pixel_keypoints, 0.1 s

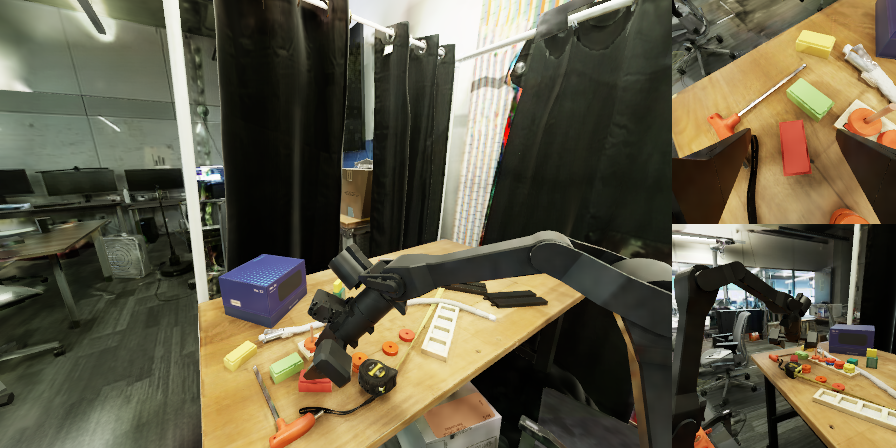R -40 256 466, -66 72 23, 14 -18 97, 80. Camera 429, -3 -97 -25

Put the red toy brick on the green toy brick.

R515640495467726514486681496
